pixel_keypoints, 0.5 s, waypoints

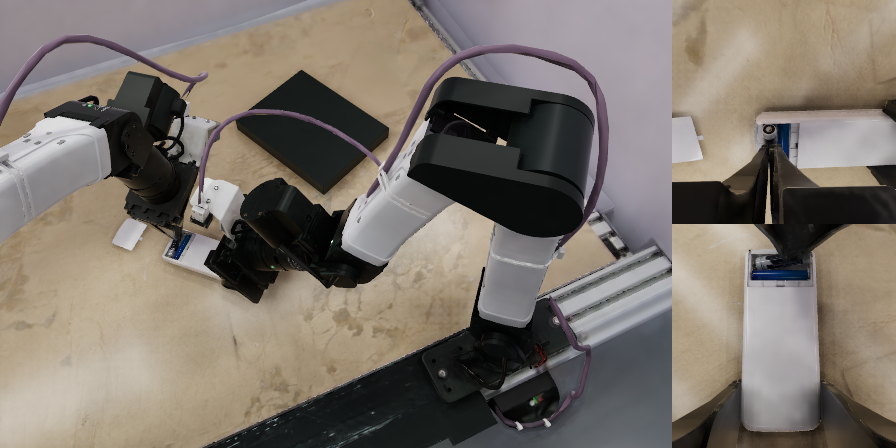R -146 55 799, -78 4 63, 34 -82 47, 54. L -232 5 801, 9 29 95, 94 28 -18, 5. Camera 731, -1 -52 -86

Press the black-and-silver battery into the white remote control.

R460557500394572512404543488 L306463501349501504337495502
